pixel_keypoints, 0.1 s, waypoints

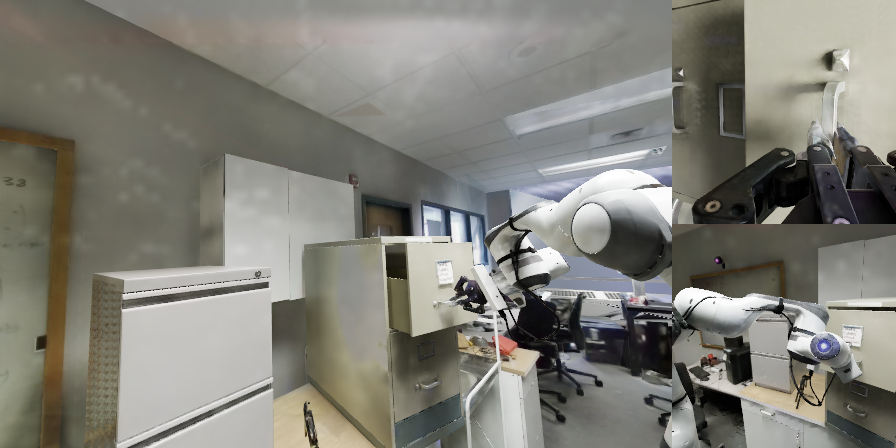R 404 272 938, -59 53 60, -25 -84 49, 12. Camera 729, -3 -99 10

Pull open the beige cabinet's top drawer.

R681603396644629408641619402
